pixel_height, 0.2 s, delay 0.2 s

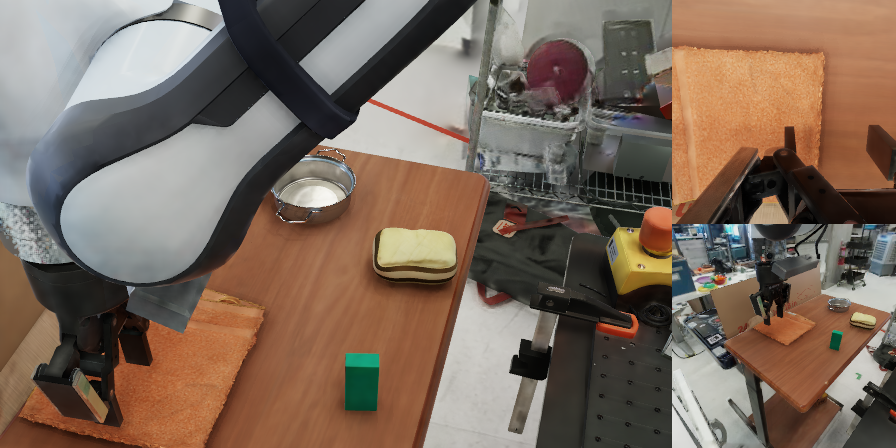R -167 498 383, 3 100 0, -20 0 -98, 55. Camera 581, 0 65 76, 100 0 0

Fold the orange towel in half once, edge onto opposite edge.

R120418032500501503483
